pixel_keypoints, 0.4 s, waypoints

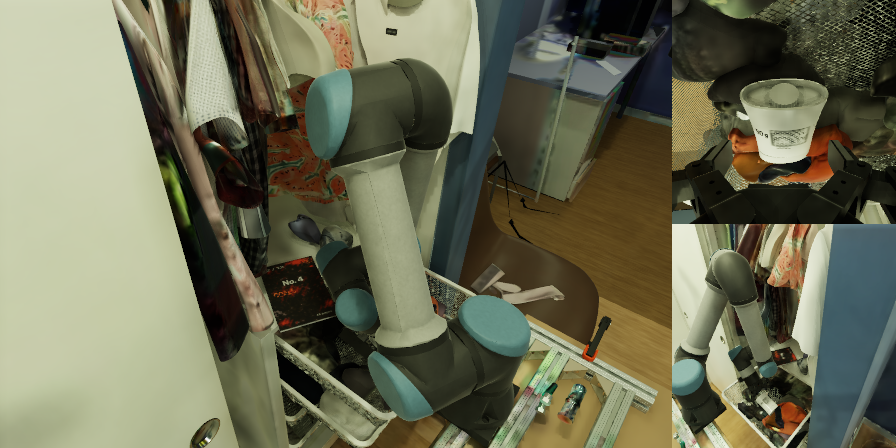R 139 257 1133, 36 33 87, -73 -48 49, 85. Camera 846, 0 -77 -63

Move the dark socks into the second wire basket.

R538652464565706447548643465
